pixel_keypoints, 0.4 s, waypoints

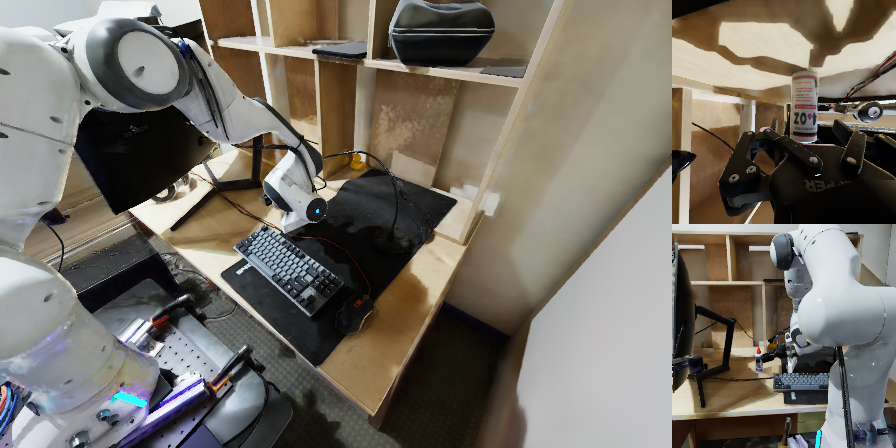R -224 -120 990, -51 -24 83, -84 36 -41, 88. Camera 626, -1 -76 -65

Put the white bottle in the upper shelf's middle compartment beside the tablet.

R451458508453446508426460508
